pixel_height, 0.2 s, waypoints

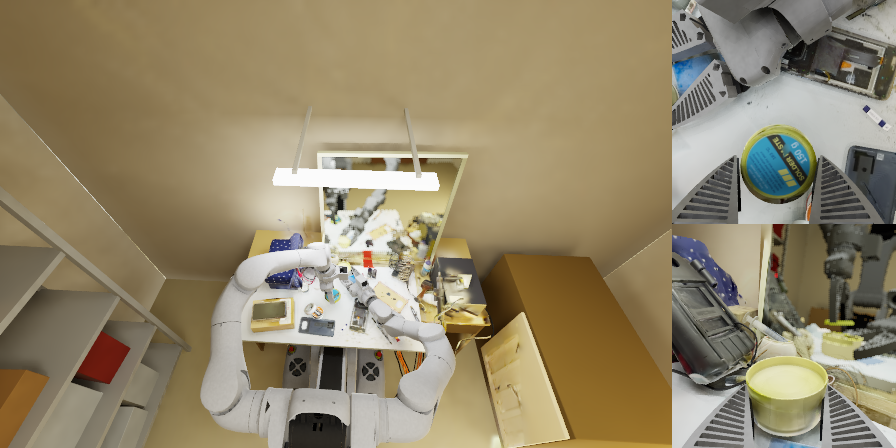R 34 1288 790, -49 26 83, 86 -1 51, 68. L -29 1235 631, 12 99 -1, 6 -1 -100, 73. Camera 1313, -1 76 65, 100 1 0

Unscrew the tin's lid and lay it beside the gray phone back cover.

R344271022500500501459 L332297072501514505459
